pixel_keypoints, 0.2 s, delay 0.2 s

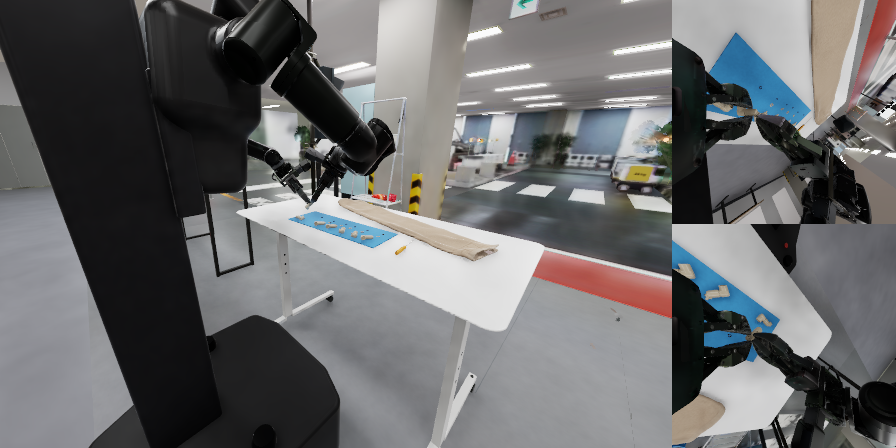R -101 -110 1112, -49 58 65, 24 -62 74, 12. L -125 -97 1132, 56 68 -47, -29 -38 -88, 15. Camera 361, 0 -94 -33

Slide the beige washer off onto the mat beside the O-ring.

R491434496478463501479461492 L460445500472467506473470494
